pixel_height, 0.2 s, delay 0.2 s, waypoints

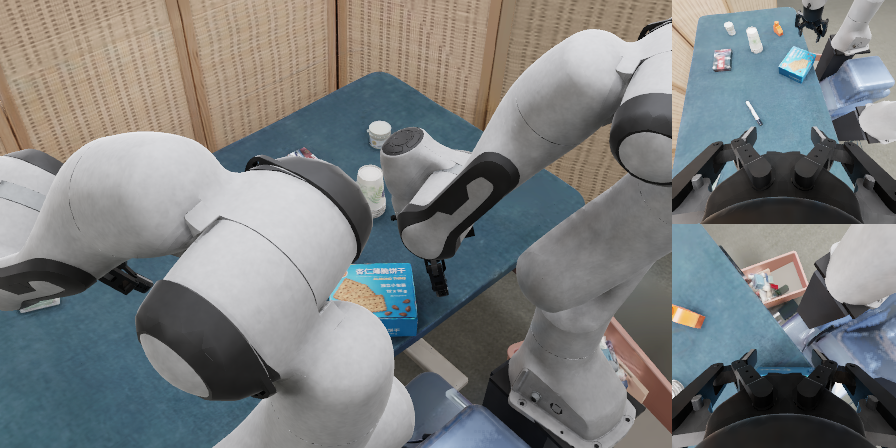R 184 997 853, 27 96 1, 3 0 -100, 85. L -311 805 707, 46 85 27, 51 0 -86, 85. Camera 1088, -1 71 70, 100 1 0

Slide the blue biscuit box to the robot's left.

R439277083500502499500 L135266283500500500500
